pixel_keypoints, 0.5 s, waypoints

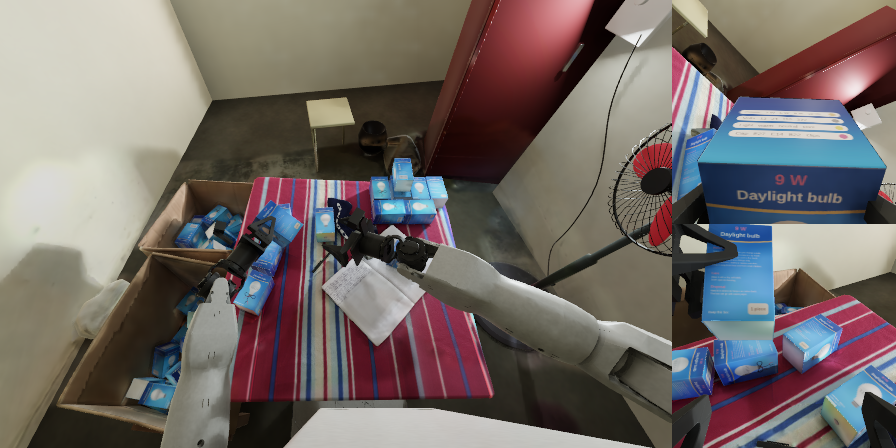R -3 27 684, -83 -22 52, 49 -72 48, 88. L -185 2 705, 42 -71 56, 46 -37 -81, 66. Base. Head 0 57. Camera 830, 0 -55 -84

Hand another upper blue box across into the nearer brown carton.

R561507527514503563542472554 L345616400381550478369571437 B500500500 E500500
